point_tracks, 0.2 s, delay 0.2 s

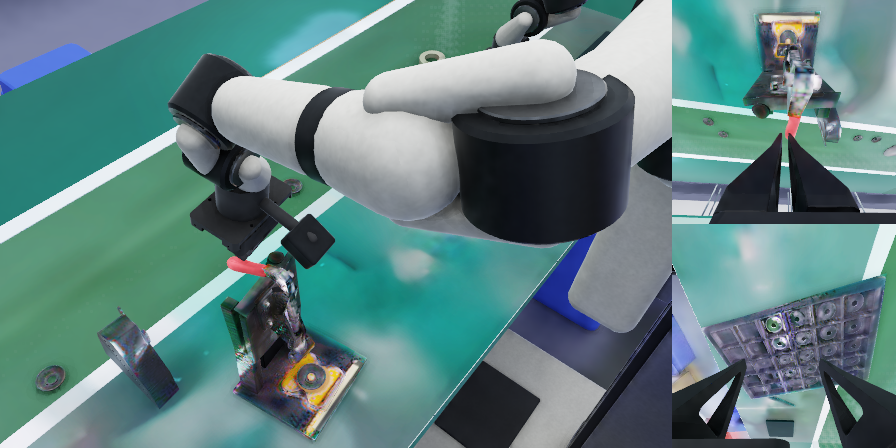R 285 -204 1035, 2 70 72, -74 -47 48, 89. L -112 31 704, -12 62 78, -54 62 -57, 7. Camera 762, 0 -68 -73
0: (509.7, 46.9, 0.949)
1: (524.5, 120.6, 1.009)
2: (470.6, 97.7, 1.061)
10: (242.3, 182.7, 0.611)
11: (235.9, 257.0, 0.696)
12: (250.1, 242.6, 0.712)

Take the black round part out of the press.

0: (509.8, 46.8, 0.951)
1: (524.6, 120.3, 1.011)
2: (470.8, 97.4, 1.063)
10: (237.1, 169.3, 0.592)
11: (221.1, 258.2, 0.667)
12: (255.2, 223.6, 0.703)
